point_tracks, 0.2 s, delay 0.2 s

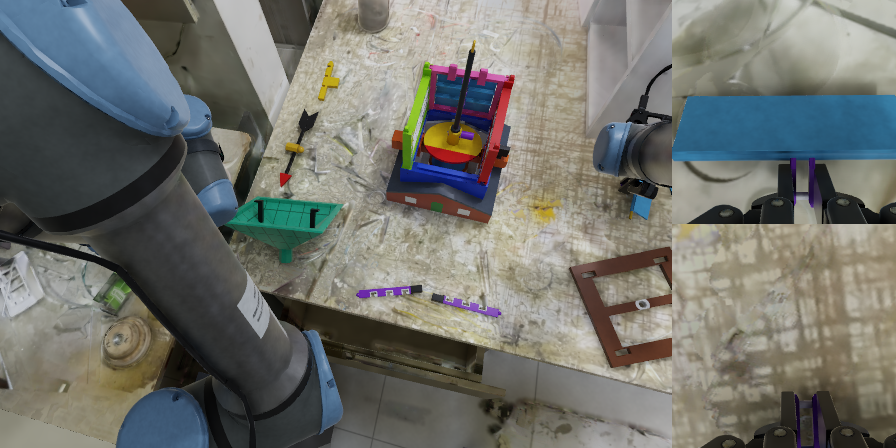R 586 -77 884, 1 36 93, 41 -85 32, 13. L -320 -34 917, -32 41 86, -6 -91 41, 12. Camera 885, -13 -40 -91
0: (669.3, 155.6, 0.771)
1: (626.1, 192.3, 0.878)
2: (629.4, 178.9, 0.889)
10: (183.8, 179.0, 0.814)
11: (183.2, 200.6, 0.923)
12: (182.0, 214.5, 0.910)

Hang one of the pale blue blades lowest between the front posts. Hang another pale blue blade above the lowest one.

0: (660.5, 141.2, 0.740)
1: (619.7, 178.0, 0.849)
2: (622.8, 169.8, 0.855)
10: (182.5, 168.9, 0.780)
11: (186.0, 195.5, 0.889)
12: (185.3, 204.4, 0.881)
